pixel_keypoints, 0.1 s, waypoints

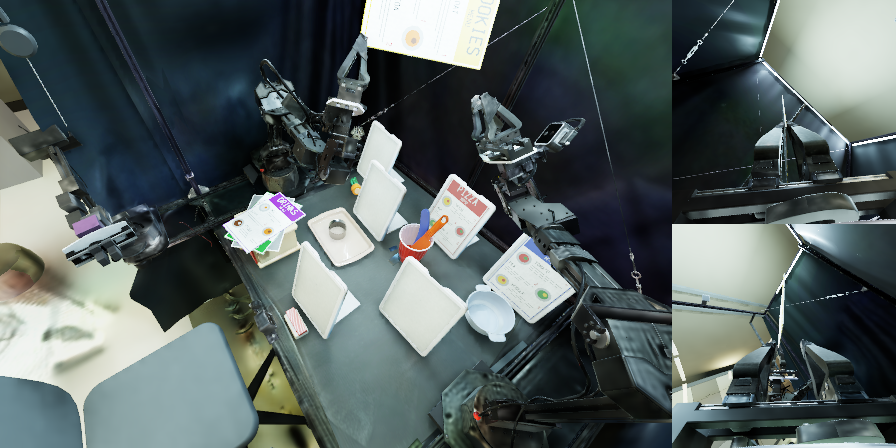R 259 -217 505, -45 -86 -24, 11 -32 94, 35. L 43 -301 474, 17 -94 -28, 0 28 -96, 1. Camera 772, 0 -64 -77

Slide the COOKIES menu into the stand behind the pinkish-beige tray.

R651398484640297472625306487 L513344500526229505525234495
